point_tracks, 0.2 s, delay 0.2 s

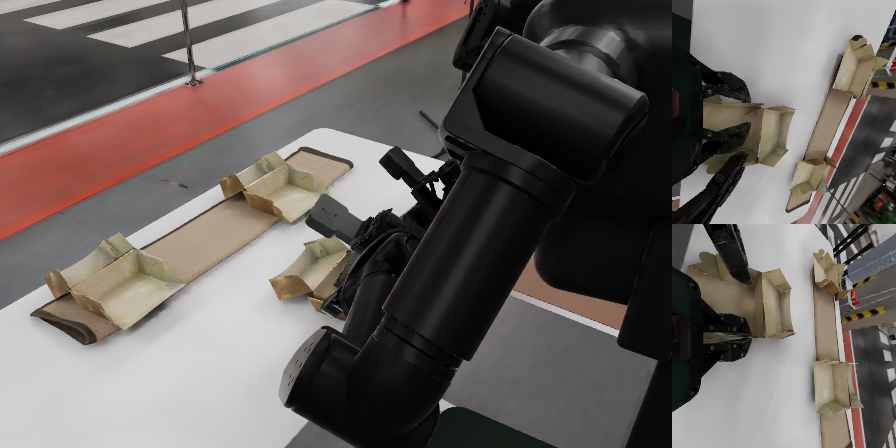R 51 76 1195, -63 54 56, 45 -34 83, 2. L -5 122 1090, -40 40 82, 43 -71 56, 41. Camera 737, 0 -84 -54
0: (407.8, 230.4, 1.128)
1: (360.9, 266.8, 1.186)
2: (365.7, 262.2, 1.204)
10: (363.6, 271.8, 0.991)
11: (340.6, 282.1, 1.107)
12: (325.3, 309.8, 1.073)

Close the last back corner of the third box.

0: (407.8, 230.4, 1.128)
1: (361.1, 266.6, 1.187)
2: (365.5, 262.4, 1.203)
10: (369.0, 277.2, 1.005)
11: (338.4, 288.5, 1.115)
12: (324.6, 310.9, 1.083)
